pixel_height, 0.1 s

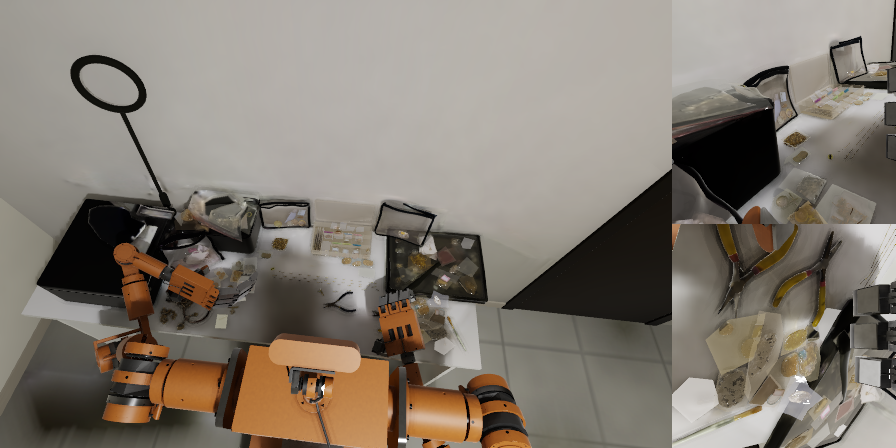R 236 1287 366, 27 96 3, -65 20 -74, 85, tips -132 -41 140, -188 -136 128, -164 -166 126, -141 -193 112. L -405 1206 548, 9 34 94, 94 -33 3, 121, tips -132 38 143, -217 178 107, -192 209 104, -161 233 93. Camera 1356, 2 85 53, 100 -2 0

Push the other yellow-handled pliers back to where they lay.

R394328066500500500499 L218270152i501499501m500500500r501499501
